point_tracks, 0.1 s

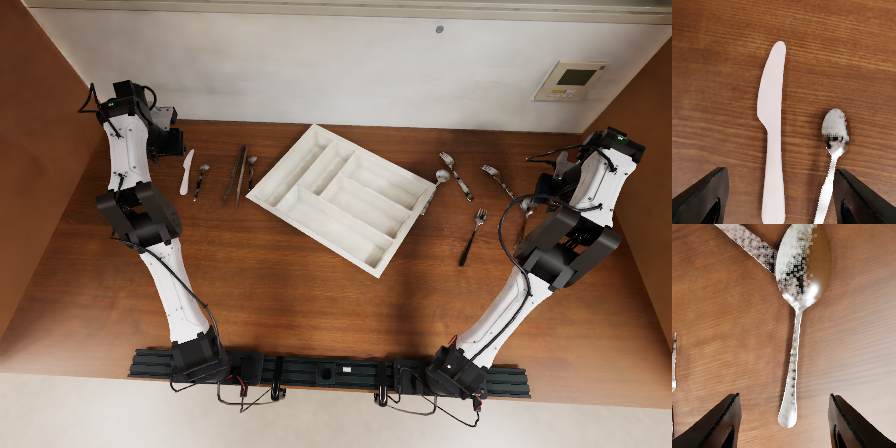R 529 -47 828, 2 36 93, 93 34 -15, 43. L -454 -205 907, -4 10 99, 100 -4 4, 51. Camera 819, 0 -45 -89
0: (571.7, 183.5, 0.717)
1: (528.4, 201.9, 0.833)
2: (553.4, 210.0, 0.824)
10: (152.7, 136.0, 0.788)
11: (188.1, 151.2, 0.909)
12: (162.3, 152.0, 0.906)

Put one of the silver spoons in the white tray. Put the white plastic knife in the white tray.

0: (572.0, 186.1, 0.724)
1: (530.0, 203.5, 0.841)
2: (554.5, 211.7, 0.831)
10: (152.9, 138.0, 0.797)
11: (187.6, 153.3, 0.918)
12: (162.1, 154.0, 0.915)
